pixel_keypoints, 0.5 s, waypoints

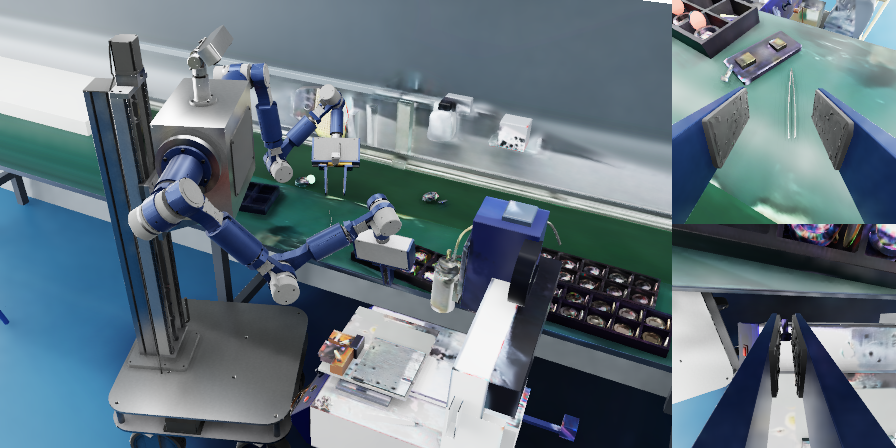R 143 150 1901, 14 65 74, 91 21 -35, 8. L -3 -106 2212, -2 96 -27, -100 -2 2, 50. Camera 1296, 0 -83 -56

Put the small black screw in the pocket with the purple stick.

R519477551528505553535508554 L500397500487450500512450500
